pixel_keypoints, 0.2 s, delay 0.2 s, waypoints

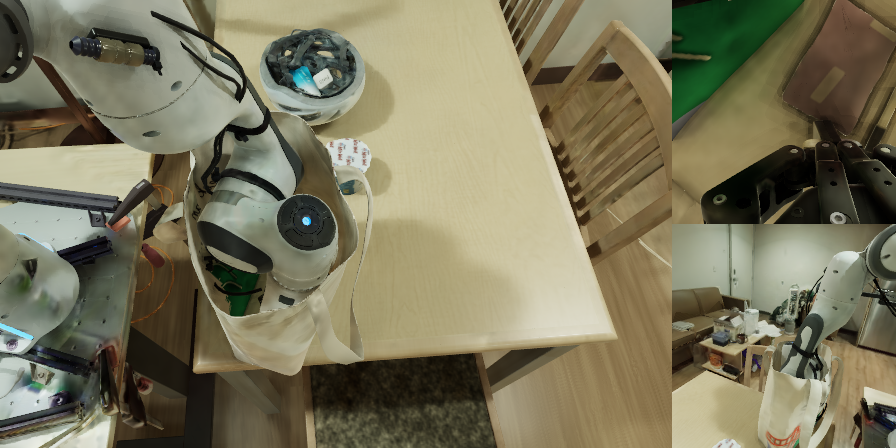R -79 137 868, -13 40 91, 86 -41 30, 0. Camera 852, -1 -47 -88

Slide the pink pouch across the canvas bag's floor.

R460575494440609492470586505
